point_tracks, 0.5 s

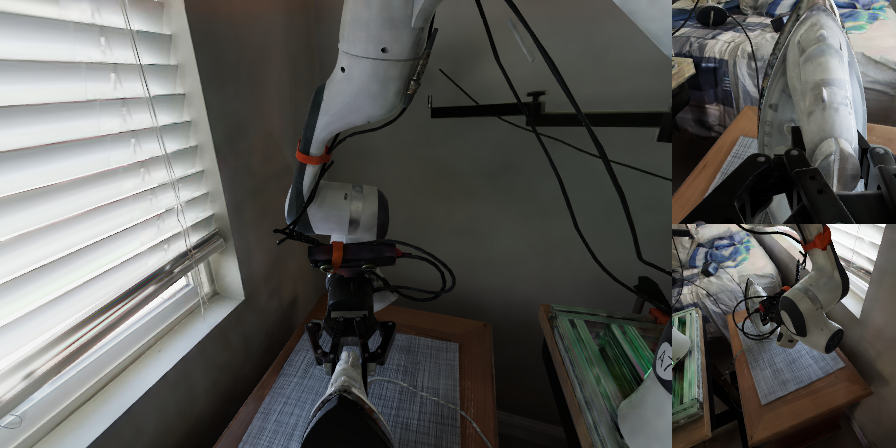R 17 210 426, -6 61 -79, -99 4 10, 35. Camera 516, -6 -92 -39
0: (351.1, 309.6, 0.521)
1: (370.6, 384.9, 0.423)
2: (328.3, 384.4, 0.429)

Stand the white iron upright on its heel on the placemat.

0: (348.4, 317.6, 0.588)
1: (353.9, 366.1, 0.474)
2: (340.2, 366.3, 0.475)
